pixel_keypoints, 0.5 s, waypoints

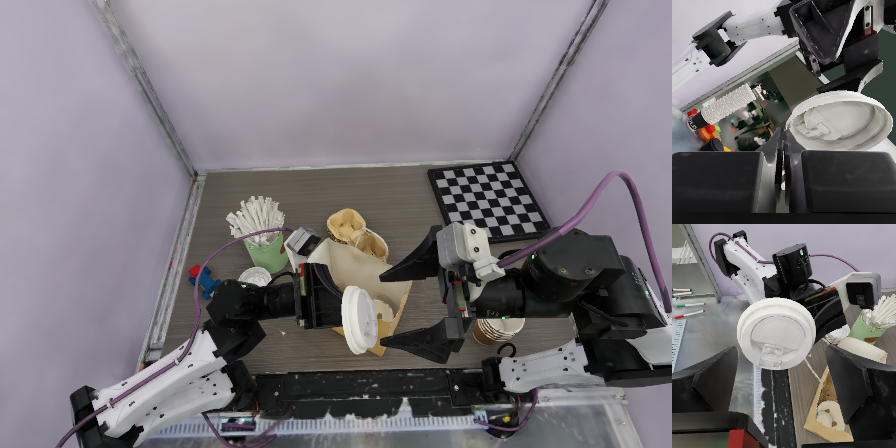R 69 107 451, -99 5 15, 4 -83 56, 84. L 36 135 525, 92 -20 -35, -38 -19 -90, 2. Camera 940, -3 -56 -83

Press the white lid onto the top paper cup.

R649620500554687497551567503 L456644496522630492526628485
